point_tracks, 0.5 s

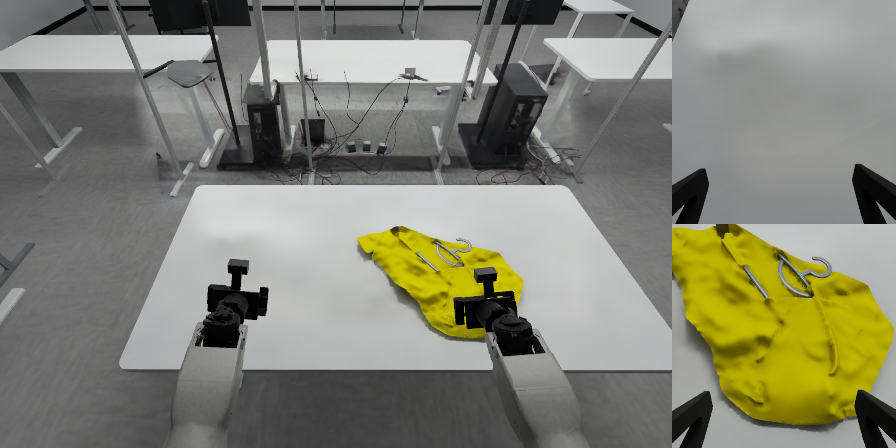R 351 188 831, 8 -14 99, 99 -13 -10, 89. L -233 166 833, -8 -18 98, 99 10 10, 89. Base. Camera 959, 0 -68 -73
0: (494.7, 319.2, 0.713)
1: (453.8, 301.4, 0.837)
2: (498.7, 296.8, 0.826)
10: (232.3, 311.0, 0.715)
11: (265.0, 292.1, 0.838)
12: (220.7, 288.5, 0.827)
base: (0.000, 0.000, 0.000)

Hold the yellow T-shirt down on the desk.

10: (232.3, 311.0, 0.715)
11: (265.1, 292.1, 0.838)
12: (220.6, 288.5, 0.827)
base: (0.025, -0.004, 0.000)
